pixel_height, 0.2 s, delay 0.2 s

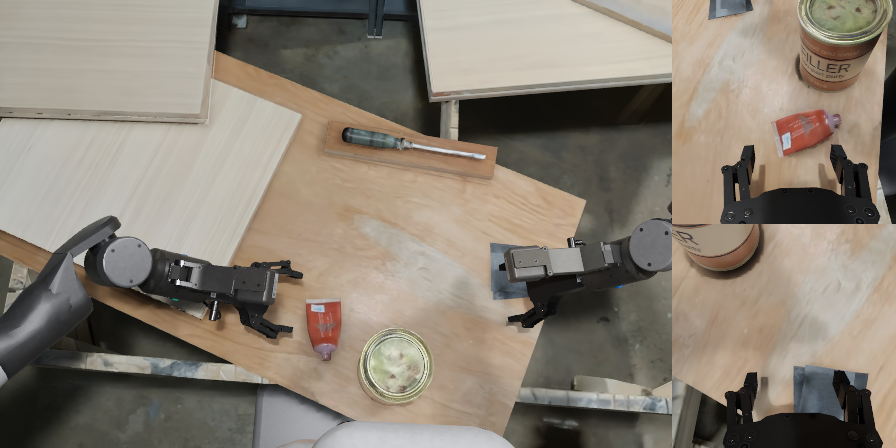R 265 972 193, -52 85 -4, -10 -2 99, 72. L -67 934 173, 76 65 -6, -17 11 -98, 71. Camera 1044, 0 96 30, 100 0 0

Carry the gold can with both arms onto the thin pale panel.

R505303080500497523501 L318332111496496478501
